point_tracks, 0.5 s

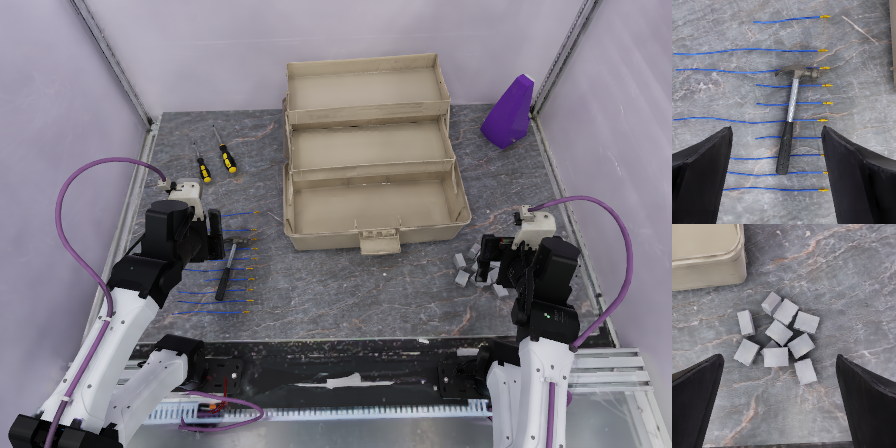R 340 69 864, 4 -46 89, 100 2 -4, 89. L -276 31 886, 0 -34 94, 100 -2 -1, 67. Camera 943, -2 -50 -86
0: (524.1, 293.4, 0.757)
1: (476.3, 257.2, 0.866)
2: (530.8, 258.4, 0.862)
10: (183.6, 263.5, 0.773)
11: (224.0, 238.4, 0.885)
12: (182.2, 239.1, 0.886)

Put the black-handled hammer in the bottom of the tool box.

0: (524.1, 293.5, 0.757)
1: (476.4, 257.1, 0.865)
2: (531.0, 258.3, 0.861)
10: (195.3, 275.3, 0.836)
11: (228.4, 245.2, 0.939)
12: (205.6, 243.2, 0.944)
